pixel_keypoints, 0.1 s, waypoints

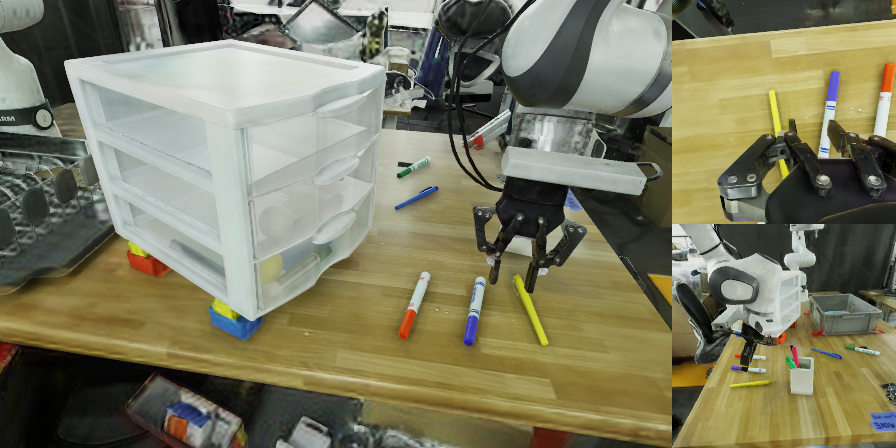R 242 76 554, -13 96 25, -96 -18 21, 38. Camera 415, 3 -84 -54

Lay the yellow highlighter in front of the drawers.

R717444581720573553682564534
